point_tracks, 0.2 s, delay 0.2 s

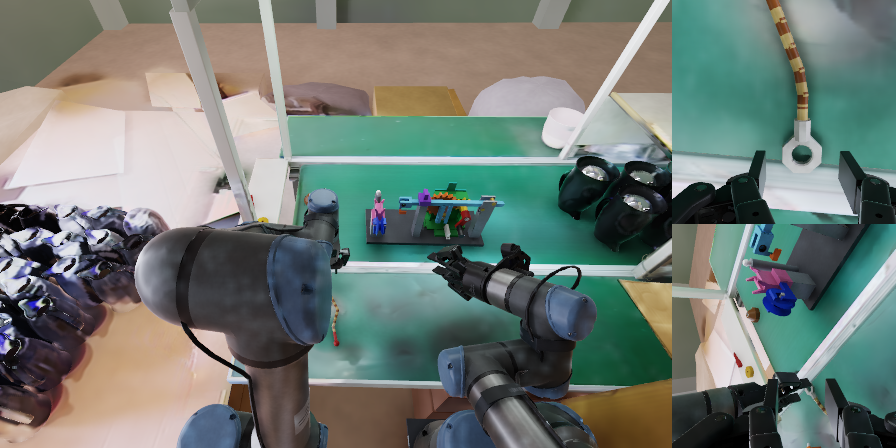R 237 93 788, -43 -16 89, 41 84 35, 34. L -28 144 1040, 1 66 75, -100 6 -4, 52. Camera 914, -1 -65 -76
0: (477.0, 279.0, 0.682)
1: (432.6, 254.2, 0.779)
2: (439.5, 272.3, 0.797)
10: (325.7, 247.0, 0.949)
11: (315.4, 271.0, 1.038)
12: (338.4, 269.5, 1.041)

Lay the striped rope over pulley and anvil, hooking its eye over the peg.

0: (477.1, 279.0, 0.681)
1: (432.6, 254.2, 0.778)
2: (439.5, 272.3, 0.797)
10: (325.9, 250.4, 0.961)
11: (322.0, 273.5, 1.051)
12: (332.1, 272.9, 1.052)
